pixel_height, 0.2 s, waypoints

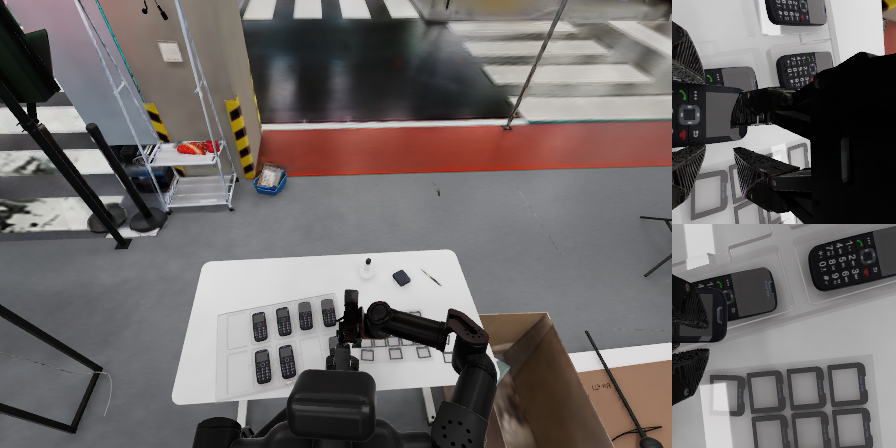R 58 1200 438, 2 100 2, 100 -2 -6, 19. L 34 1217 408, 6 70 71, 100 -1 -7, 54. Camera 1279, 1 76 65, 100 -1 0

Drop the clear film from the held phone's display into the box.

R349347079499501501481 L343357062500500500476
